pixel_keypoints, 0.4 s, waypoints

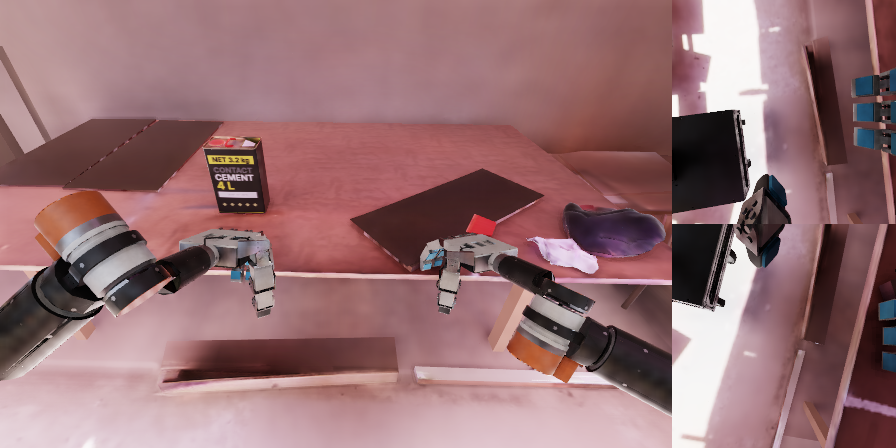R 263 164 758, -1 94 33, -34 31 -89, 140, tips -103 -33 150, -161 -196 130, -135 -219 124, -105 -237 123. L -160 146 636, -1 96 27, -41 -25 88, 105, tips -103 46 145, -134 170 142, -105 186 141, -74 199 139. Base. Head 0 36. Camera 615, 1 -81 -59

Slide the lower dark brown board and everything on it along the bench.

R615532503610578506608631498i500500500 L417524500415589504427633495i500500500m500500500r500500500 B500500500
